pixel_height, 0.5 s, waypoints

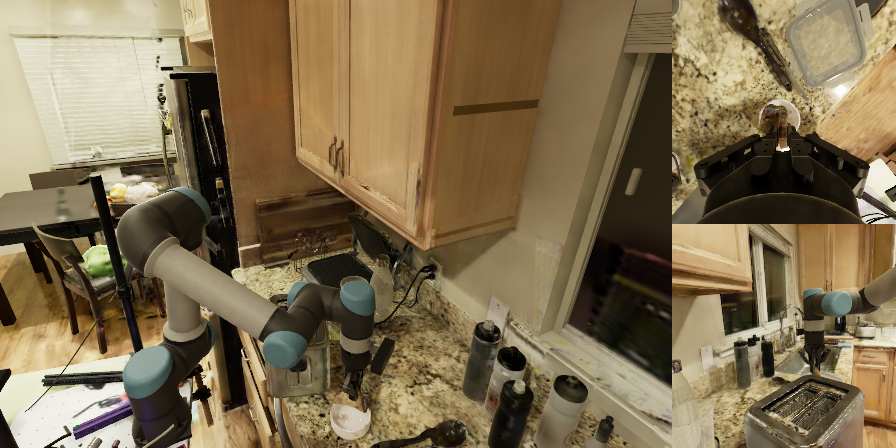R 46 764 667, -1 100 0, -44 -1 -90, 12. Camera 919, 0 42 91, 100 0 0

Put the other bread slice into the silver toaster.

R351331270498562497499
